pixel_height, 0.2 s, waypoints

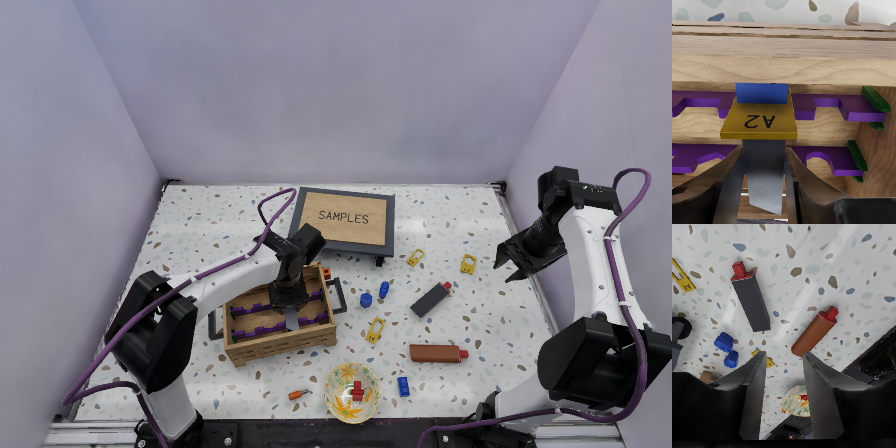R 374 654 398, 9 98 15, 45 10 -89, 30. L -95 793 378, -9 97 23, 97 4 22, 28. Camera 871, 2 78 62, 100 -2 0

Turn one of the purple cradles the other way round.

R460255217510417501499 L277291159502494505472
